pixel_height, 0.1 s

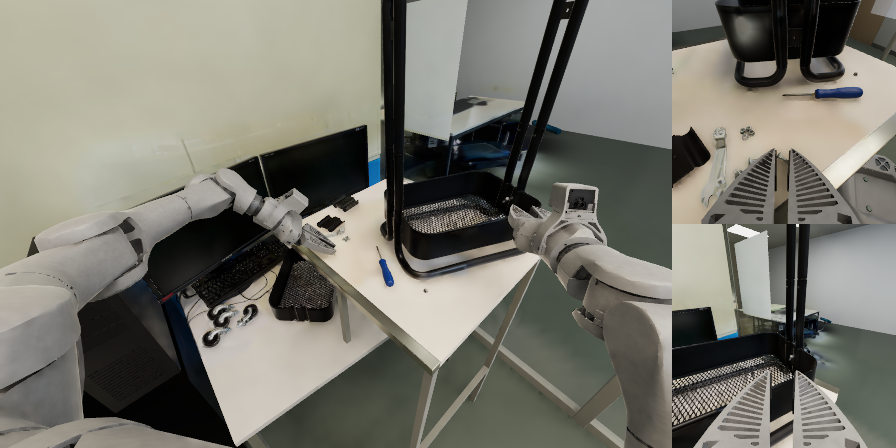R 383 361 504, 27 28 92, 96 0 -28, 29. L -65 524 618, 71 70 6, 8 0 -100, 16. Base. Head 13 36. Camera 547, -5 58 82, 100 9 0

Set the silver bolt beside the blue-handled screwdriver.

R524211187500500500499 L332246031501487497495 B500500500
